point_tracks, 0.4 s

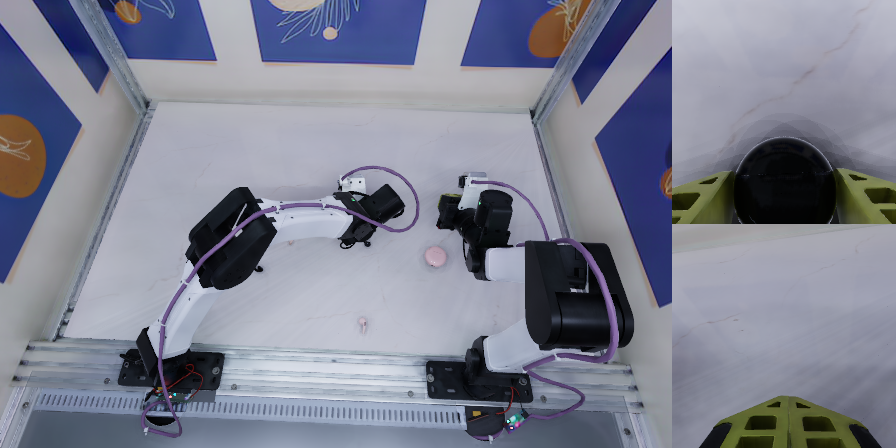R 258 -61 909, -20 -55 81, 97 -1 24, 0. L 31 -26 964, -9 -19 98, 99 -7 8, 50. Camera 836, -1 -50 -86
0: (471.7, 226.4, 0.811)
1: (442.7, 197.8, 0.906)
2: (450.5, 197.8, 0.911)
10: (355.3, 222.4, 0.846)
11: (362.6, 212.6, 0.966)
12: (334.5, 214.4, 0.961)

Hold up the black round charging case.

0: (470.1, 230.9, 0.803)
1: (434.2, 203.7, 0.893)
2: (441.7, 202.3, 0.899)
10: (348.2, 214.5, 0.801)
11: (353.5, 209.0, 0.919)
12: (342.0, 208.4, 0.920)
